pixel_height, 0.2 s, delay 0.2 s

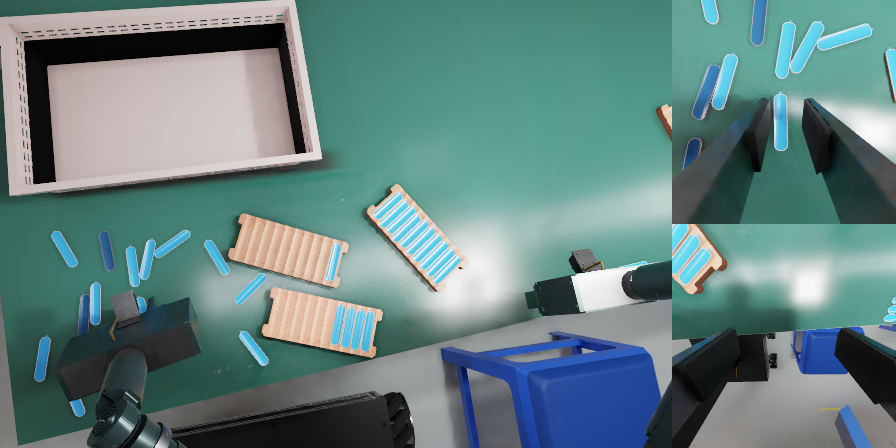R 428 681 43, 2 100 -2, 99 -2 15, 80. L -166 759 20, -14 91 38, 94 0 35, 25. Camera 797, 14 97 20, 99 -15 0

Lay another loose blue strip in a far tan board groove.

R561296116 L141313024501499500498
